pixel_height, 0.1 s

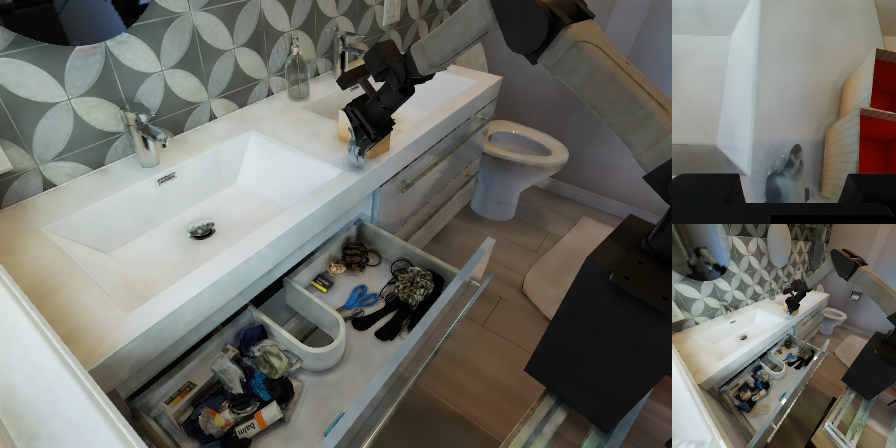R 69 484 847, -48 78 40, 64 0 77, 24. Camera 535, 0 64 77, 100 0 0

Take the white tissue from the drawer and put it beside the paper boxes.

R365150051500500500511
